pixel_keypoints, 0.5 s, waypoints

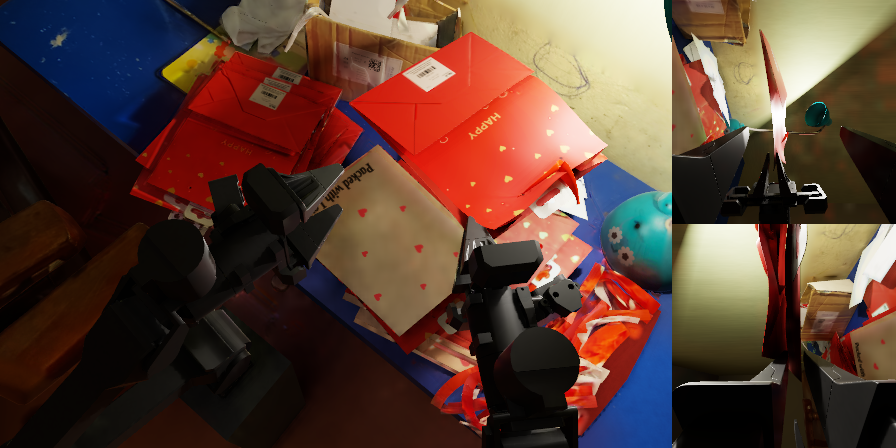R 152 5 652, -11 -88 45, 2 45 89, 11. L -3 -31 634, 79 -56 27, 1 -42 -91, 86. Camera 875, 0 -41 -91

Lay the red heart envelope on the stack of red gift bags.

R663635474638472483648479462 L405551500
